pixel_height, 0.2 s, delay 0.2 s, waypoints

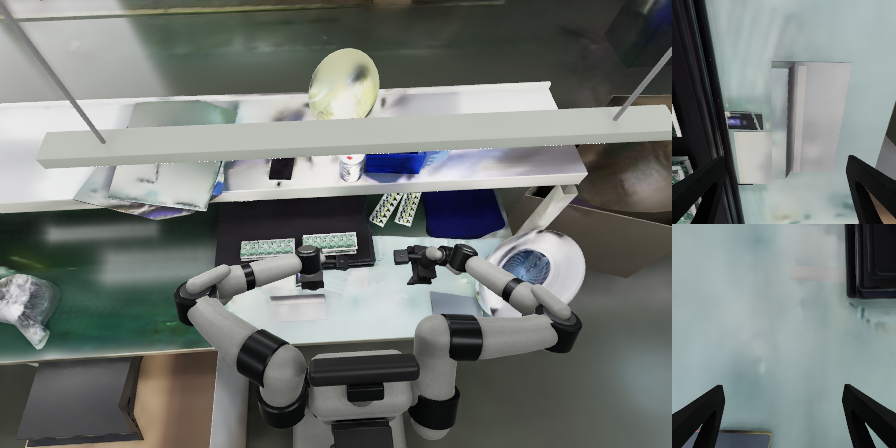R 227 1172 498, -42 91 -1, -5 -1 100, 74. L -76 1156 477, 1 100 0, 7 0 -100, 78. Camera 1323, 0 87 50, 100 0 0

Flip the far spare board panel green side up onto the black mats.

R409272152500500501501 L313278166499499500501
